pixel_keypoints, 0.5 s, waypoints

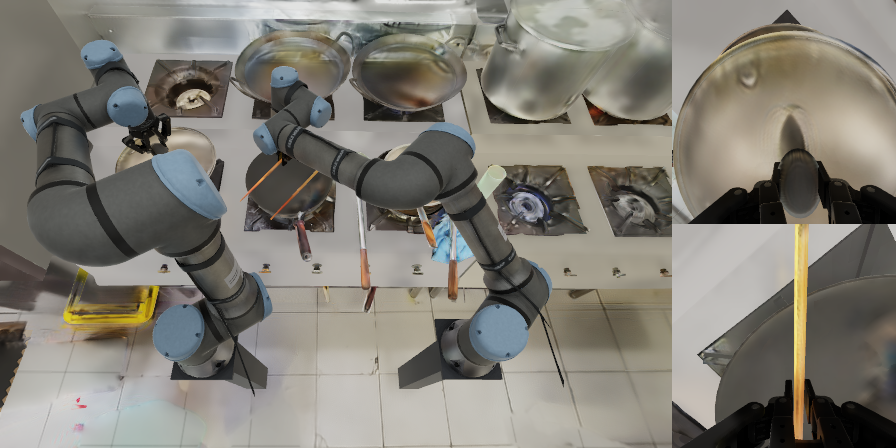R -181 -215 1229, -13 61 78, 80 53 -27, 14. L -512 -215 1045, -2 48 88, 66 -65 37, 35. Camera 1069, 2 -48 -88

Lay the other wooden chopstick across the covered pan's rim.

R448350468441389472452400469 L318344503338387496332393509
